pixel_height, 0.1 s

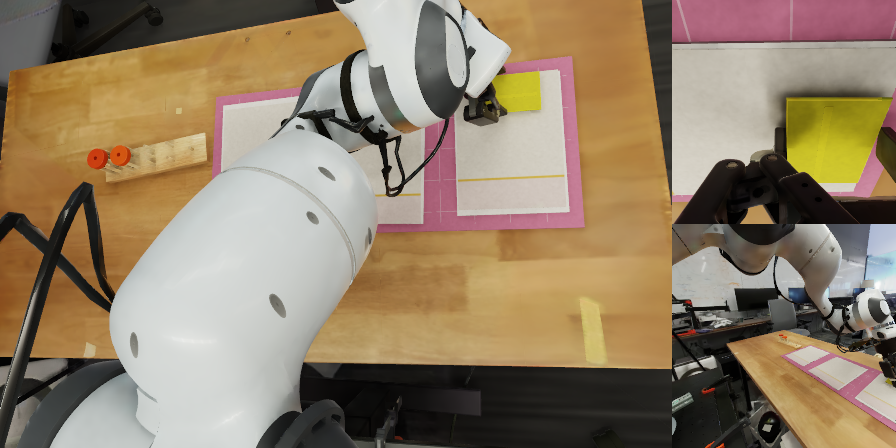R 67 687 303, 42 91 0, 2 -1 100, 59. Camera 706, -26 95 16, 97 26 0

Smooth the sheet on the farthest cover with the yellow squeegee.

R498096021500500500459
